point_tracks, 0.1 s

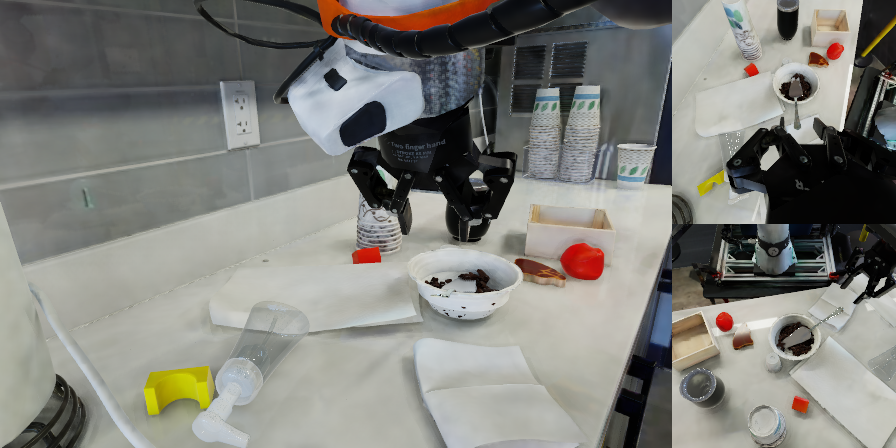R 99 3 425, 24 61 76, 92 11 -38, 55. Camera 310, -4 -95 -31
0: (424.5, 135.8, 0.335)
1: (398.5, 223.2, 0.440)
2: (473.3, 231.4, 0.411)

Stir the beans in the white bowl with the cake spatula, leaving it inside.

0: (430.9, 134.5, 0.331)
1: (404.6, 226.8, 0.433)
2: (480.3, 233.3, 0.405)
